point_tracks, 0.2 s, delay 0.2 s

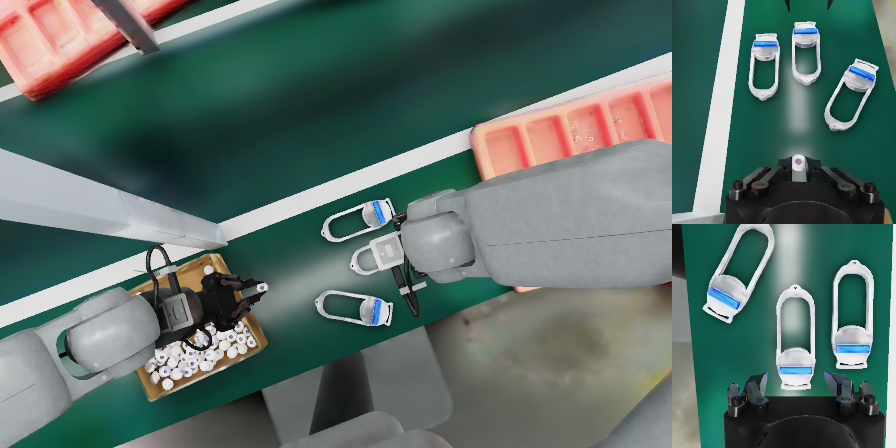R 130 41 783, 3 11 99, -35 -93 11, 68. L -133 114 760, 47 -8 88, 34 93 -10, 16. Camera 871, -2 -10 -99
0: (417.7, 242.3, 0.664)
1: (416.5, 269.3, 0.778)
2: (398.7, 224.3, 0.788)
10: (211.3, 304.6, 0.655)
11: (264.1, 297.9, 0.758)
12: (257.4, 278.4, 0.762)

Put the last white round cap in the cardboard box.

0: (418.1, 241.6, 0.659)
1: (416.5, 268.5, 0.773)
2: (398.4, 223.4, 0.783)
10: (153.4, 316.8, 0.651)
11: (208.8, 305.8, 0.759)
12: (204.9, 294.3, 0.762)
